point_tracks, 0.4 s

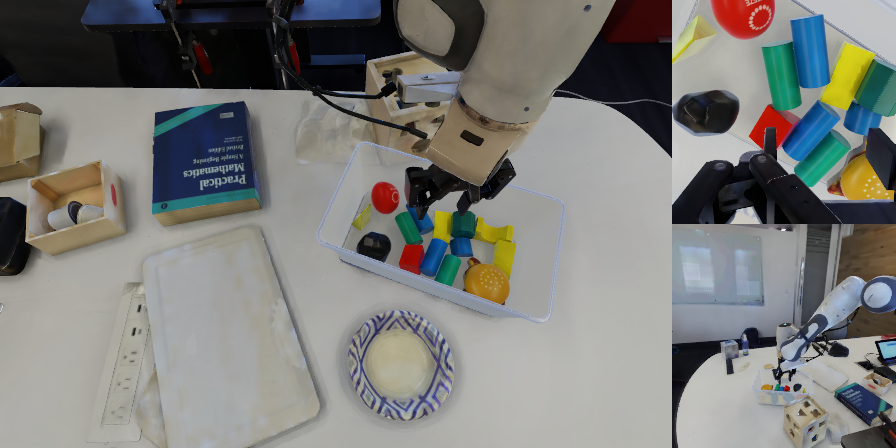R 157 -21 545, -4 50 87, 99 -10 10, 61. Camera 598, -2 -45 -89
0: (469.3, 157.4, 0.441)
1: (414.7, 212.4, 0.541)
2: (466.3, 207.1, 0.549)

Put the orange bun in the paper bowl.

0: (495.3, 172.4, 0.442)
1: (444.0, 243.4, 0.527)
2: (505.3, 224.0, 0.540)
